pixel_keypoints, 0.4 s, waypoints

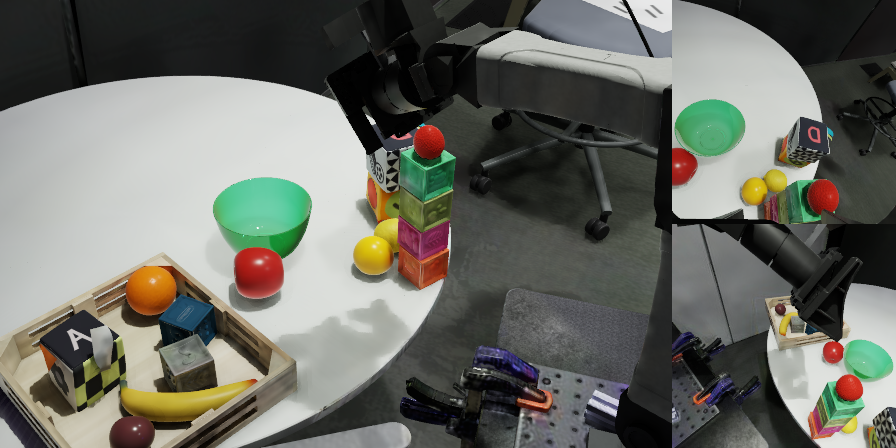R 70 -121 999, -21 -7 97, 83 -53 14, 68. Camera 822, 0 -79 -62

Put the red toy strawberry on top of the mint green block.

R592331482530365485594309483
